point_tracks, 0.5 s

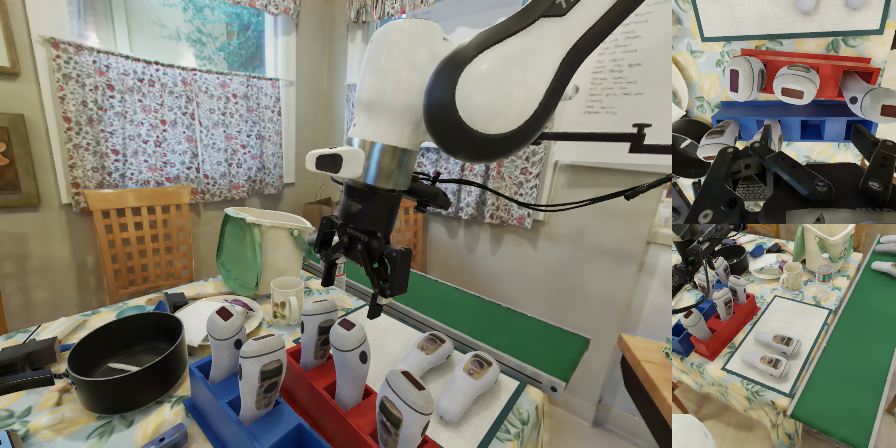R 18 108 454, -18 94 27, 67 32 -67, 84. Camera 471, 4 -96 -27
0: (366.7, 219.9, 0.421)
1: (324.5, 284.8, 0.488)
2: (376.8, 320.9, 0.419)

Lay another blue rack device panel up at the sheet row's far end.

0: (335.0, 218.8, 0.337)
1: (262.6, 287.2, 0.391)
2: (344.4, 308.2, 0.406)
